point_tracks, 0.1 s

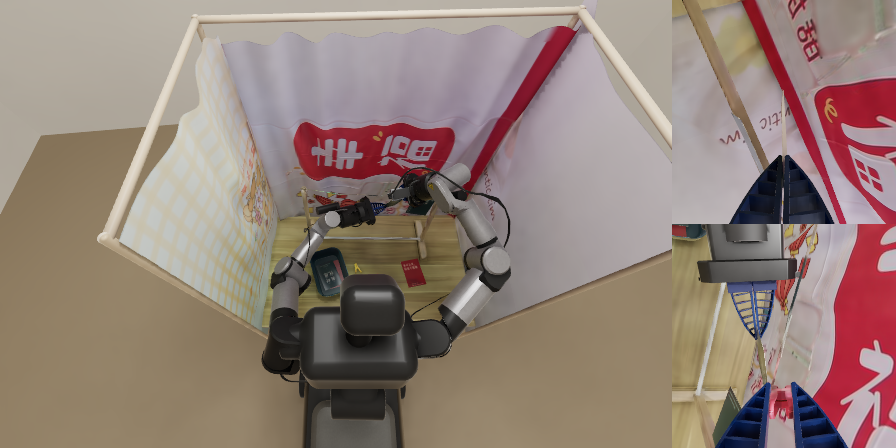R 254 -119 1160, -32 4 95, -24 -97 -4, 16. L 213 -79 1303, 89 -25 37, -33 -93 15, 1. Camera 1456, -2 -47 -88
0: (418.2, 189.3, 1.047)
1: (401.5, 198.2, 1.161)
2: (399.4, 189.4, 1.159)
10: (360.9, 212.7, 1.258)
11: (383.4, 204.0, 1.304)
12: (385.1, 208.5, 1.301)

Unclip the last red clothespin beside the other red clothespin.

0: (418.3, 188.9, 1.045)
1: (401.2, 195.8, 1.159)
2: (400.0, 190.9, 1.158)
10: (360.9, 212.7, 1.258)
11: (383.4, 204.2, 1.304)
12: (385.0, 208.3, 1.301)
